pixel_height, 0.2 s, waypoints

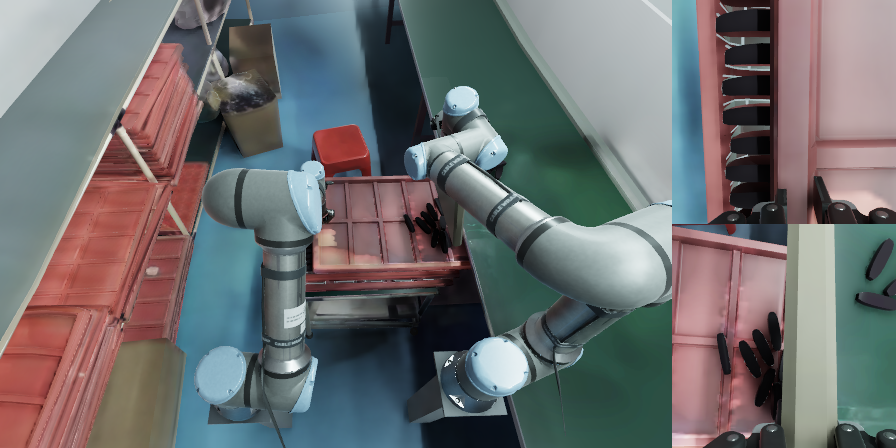R 339 822 735, 19 97 17, 97 -21 12, 25. L -85 1126 734, 0 100 -1, 100 0 4, 21. Camera 1292, -1 84 55, 100 1 0

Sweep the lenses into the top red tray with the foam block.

R451171470500500500475 L318226166500500500479
